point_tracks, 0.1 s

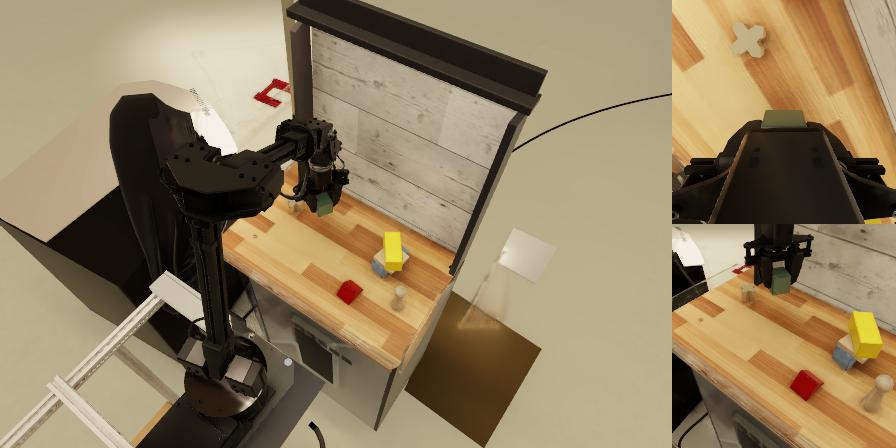R -24 -40 804, 0 59 81, 91 -34 25, 28. Camera 717, -1 -57 -82
0: (320.1, 152.0, 0.707)
1: (309.4, 205.7, 0.798)
2: (334.8, 196.6, 0.810)

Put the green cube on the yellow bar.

0: (339.2, 156.2, 0.683)
1: (333.4, 207.7, 0.778)
2: (344.3, 204.1, 0.783)
